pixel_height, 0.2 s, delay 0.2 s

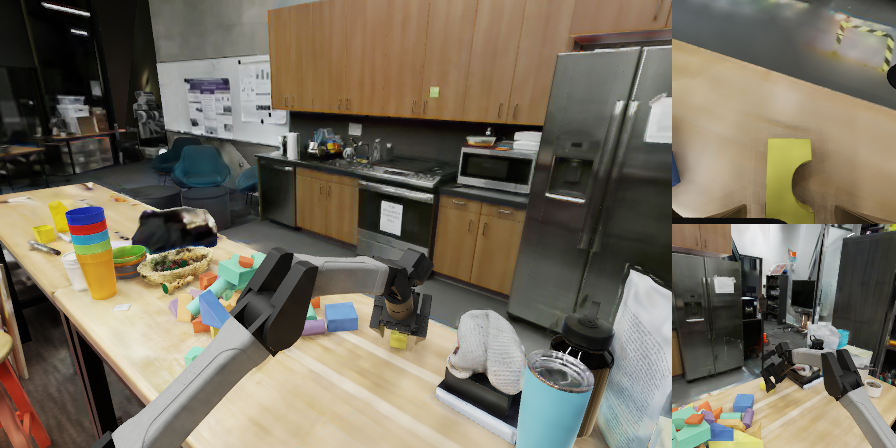R 155 531 728, 22 75 62, 95 0 -33, 74. Camera 556, 0 33 95, 100 -1 0

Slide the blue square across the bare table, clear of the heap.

R397326058499502498500
